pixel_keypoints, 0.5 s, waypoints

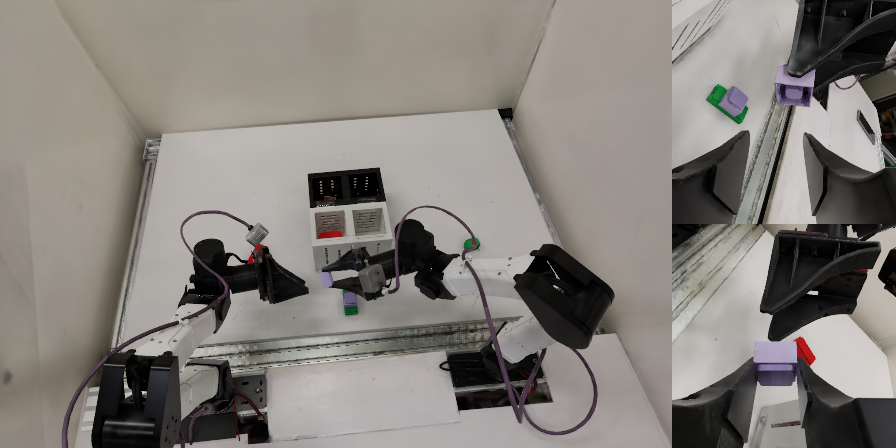R -11 115 875, -95 30 -2, -29 -94 -19, 31. L -78 129 888, 96 -15 24, 26 14 -96, 47. Camera 966, -2 -53 -85

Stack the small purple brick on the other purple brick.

R548558481505598535498574551 L386569435451561451440551465
